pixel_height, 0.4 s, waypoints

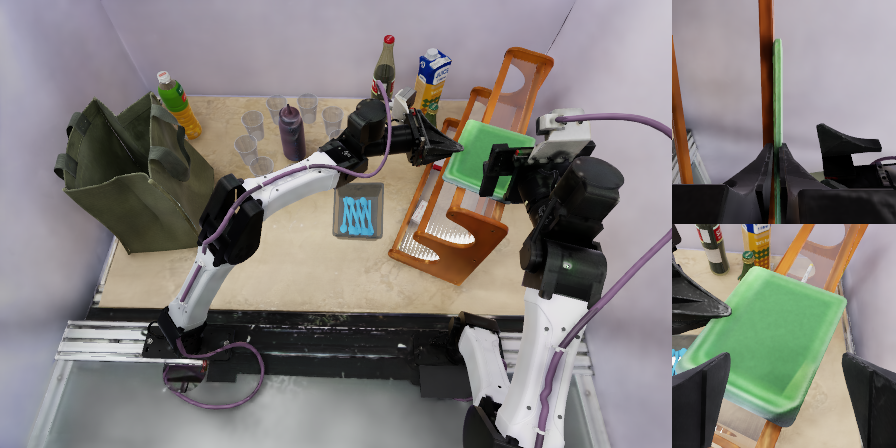R 311 522 391, 5 24 97, 100 -9 -3, 90. L 239 590 483, 99 0 15, 0 -100 0, 5. Camera 890, 0 89 46, 100 0 0

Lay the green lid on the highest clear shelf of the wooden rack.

R516163369500500500500 L457146302501498500495
